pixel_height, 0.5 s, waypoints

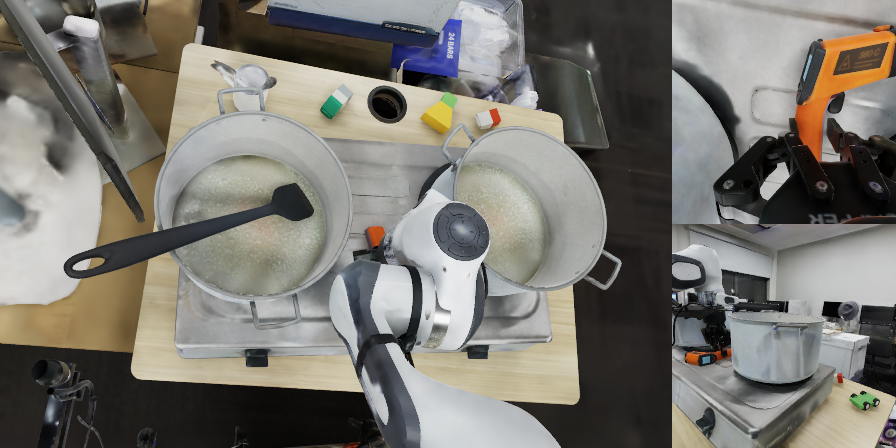R 284 846 173, 5 99 10, -98 7 -18, 38. Camera 983, 23 94 26, 97 -23 0

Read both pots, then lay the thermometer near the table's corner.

R397284263509485472462
